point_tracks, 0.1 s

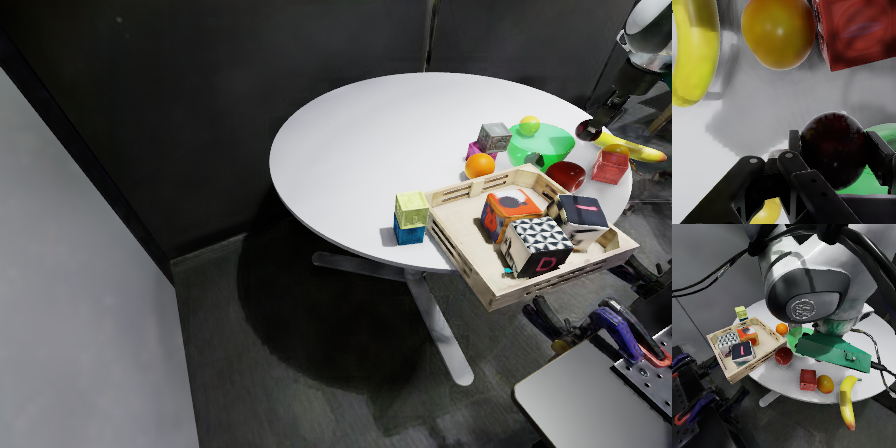R 621 -227 789, -6 59 81, -71 54 -45, 50. Camera 546, -8 -70 -71
0: (630.2, 84.7, 0.692)
1: (596.1, 124.9, 0.805)
2: (585.7, 136.8, 0.773)

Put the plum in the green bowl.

0: (638.2, 51.9, 0.645)
1: (602.0, 104.2, 0.745)
2: (596.5, 109.0, 0.733)
